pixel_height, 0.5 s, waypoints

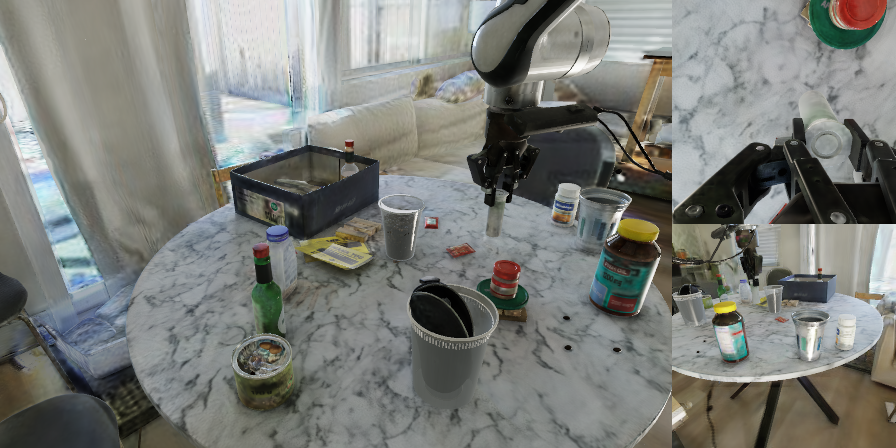R 288 323 729, 2 100 0, -94 2 -34, 35. Camera 499, -1 45 89, 100 3 0

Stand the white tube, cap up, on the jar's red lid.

R518208201500502501466
